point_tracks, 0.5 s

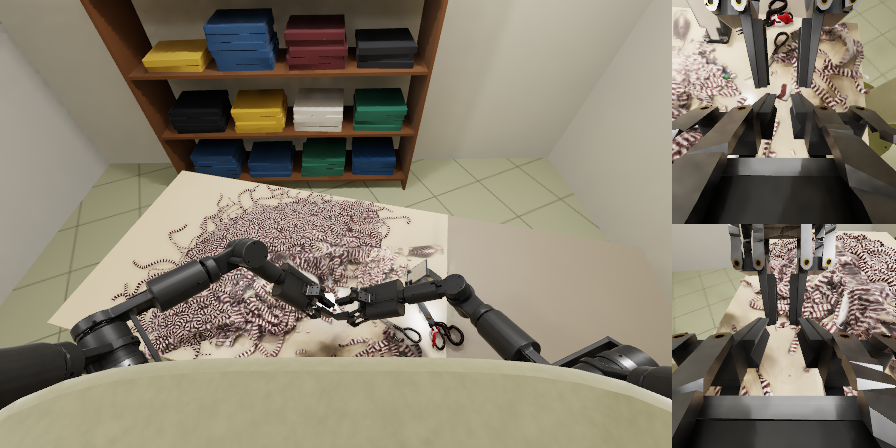R 11 252 859, -78 32 54, 12 -76 64, 32. L -22 255 868, 61 56 56, -13 77 -63, 16. Base. Camera 983, -2 -64 -77
0: (374.4, 302.3, 0.795)
1: (338.7, 317.9, 0.843)
2: (340.8, 301.2, 0.876)
10: (301.3, 292.1, 0.802)
11: (327.7, 315.2, 0.857)
12: (329.4, 303.8, 0.880)
base: (0.000, 0.000, 0.000)

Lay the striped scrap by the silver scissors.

0: (372.6, 301.5, 0.796)
1: (337.2, 316.0, 0.846)
2: (339.2, 301.3, 0.875)
10: (301.2, 292.1, 0.802)
11: (327.8, 314.5, 0.858)
12: (329.3, 304.4, 0.878)
